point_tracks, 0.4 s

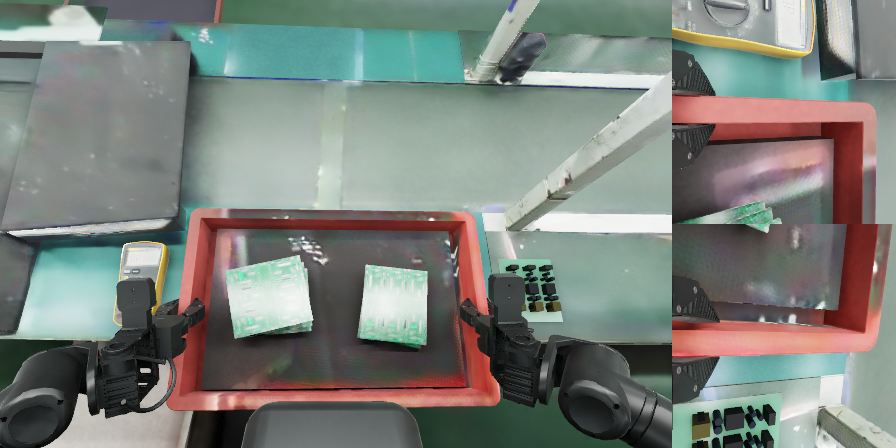R 303 174 805, 8 -14 99, 100 -5 -8, 31. L -303 168 773, -5 -13 99, 100 0 6, 25. Camera 869, 5 -35 -94
0: (497.6, 328.9, 0.687)
1: (465.9, 306.0, 0.807)
2: (490.3, 305.2, 0.803)
10: (164.6, 330.1, 0.654)
11: (199.1, 305.9, 0.774)
12: (176.4, 306.1, 0.771)

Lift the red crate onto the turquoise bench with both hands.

0: (497.6, 328.9, 0.690)
1: (461.5, 306.5, 0.812)
2: (495.9, 305.7, 0.805)
10: (164.6, 330.3, 0.656)
11: (205.6, 305.9, 0.776)
12: (169.8, 305.9, 0.772)
